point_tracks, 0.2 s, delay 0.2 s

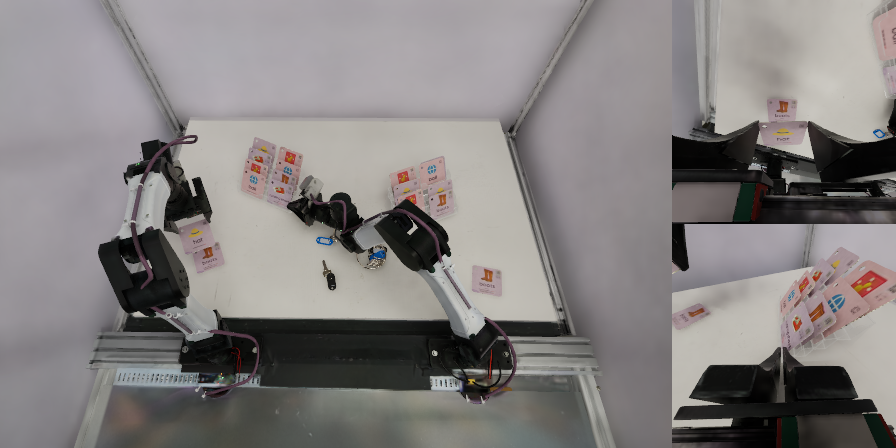R -133 -55 1076, -88 -37 29, 47 -78 43, 0. L -380 -4 961, -9 28 96, 92 -36 19, 78. Camera 941, -1 -50 -87
0: (326.6, 220.4, 1.041)
1: (289.1, 207.8, 1.071)
2: (292.6, 202.7, 1.080)
10: (176.3, 207.8, 0.847)
11: (209.7, 215.9, 0.970)
12: (172.8, 229.2, 0.952)

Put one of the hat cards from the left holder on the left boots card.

0: (326.4, 223.4, 1.049)
1: (289.4, 212.2, 1.083)
2: (292.8, 207.1, 1.092)
10: (176.0, 214.9, 0.838)
11: (209.9, 226.2, 0.958)
12: (174.3, 238.7, 0.941)
